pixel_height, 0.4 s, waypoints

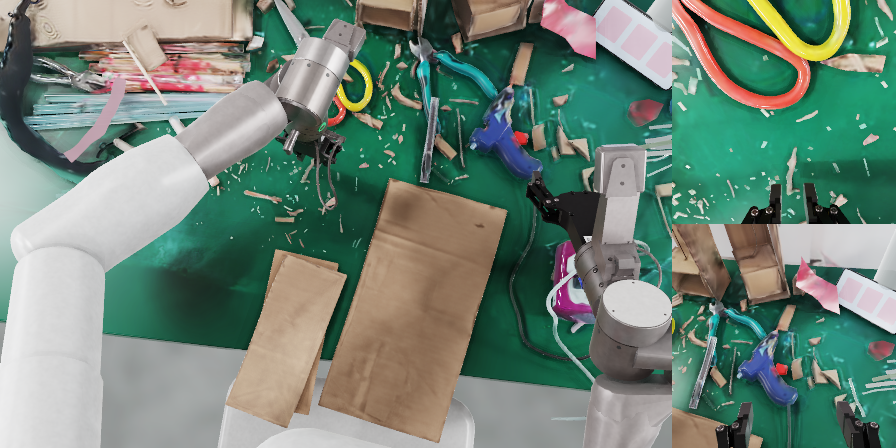R 290 949 313, -3 59 81, 100 1 2, 70. L -37 1085 393, 0 100 1, 92 0 -38, 18. Camera 1125, 0 97 26, 100 0 0

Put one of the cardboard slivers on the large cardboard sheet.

L311165011499499500501
